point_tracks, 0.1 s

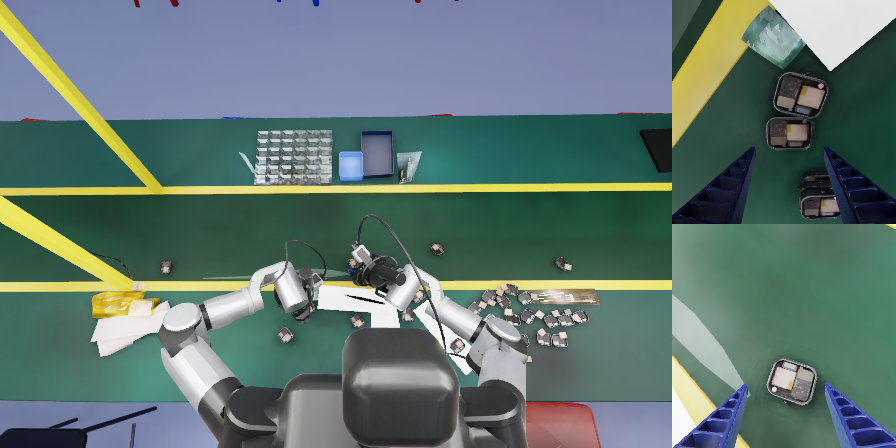R 71 136 1286, -48 -17 86, 72 -64 27, 66. L -130 283 1216, 2 42 91, 67 67 -32, 60. Camera 1259, -2 -42 -91
0: (376.6, 273.5, 1.182)
1: (347.7, 271.9, 1.274)
2: (365.4, 255.2, 1.297)
10: (291.4, 302.5, 1.107)
11: (304.0, 320.2, 1.203)
12: (288.4, 302.0, 1.229)

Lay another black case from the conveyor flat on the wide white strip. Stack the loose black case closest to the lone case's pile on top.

0: (376.3, 274.4, 1.191)
1: (347.3, 270.5, 1.282)
2: (365.7, 254.7, 1.304)
10: (292.0, 303.1, 1.112)
11: (304.4, 320.7, 1.208)
12: (288.9, 302.5, 1.234)
